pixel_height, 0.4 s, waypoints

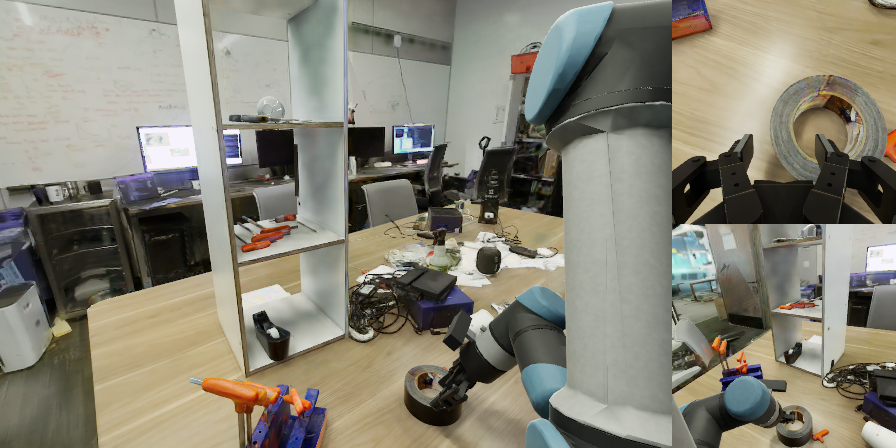R 210 531 537, -44 86 27, 53 0 85, 56. Camera 613, 0 30 96, 100 1 0

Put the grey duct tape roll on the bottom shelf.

R428403042500500500500
